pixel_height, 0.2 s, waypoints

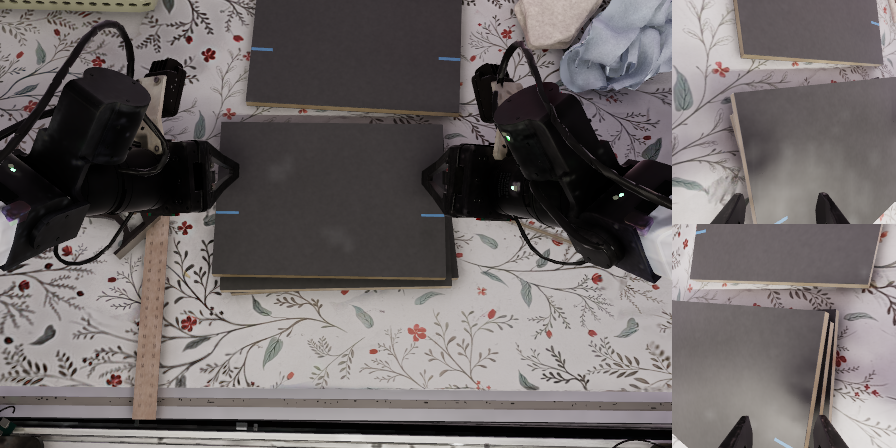R 105 803 301, -53 76 38, 85 51 14, 39. L -134 801 306, 55 76 36, 84 -52 -18, 41. Camera 875, -1 95 30, 100 1 0

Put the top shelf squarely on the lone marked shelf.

R447179070499499500501 L213175071499500501499
